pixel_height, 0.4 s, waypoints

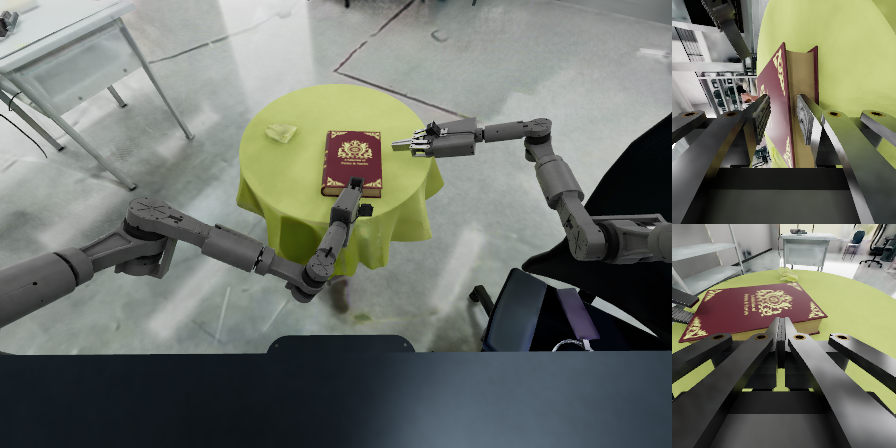R 164 582 607, -86 43 28, 31 -1 95, 0. L 50 604 478, 26 42 87, -11 91 -40, 30. Base. Camera 656, -1 85 52, 100 2 0

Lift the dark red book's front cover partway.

R398146074 L359187052500500500502 B500500500
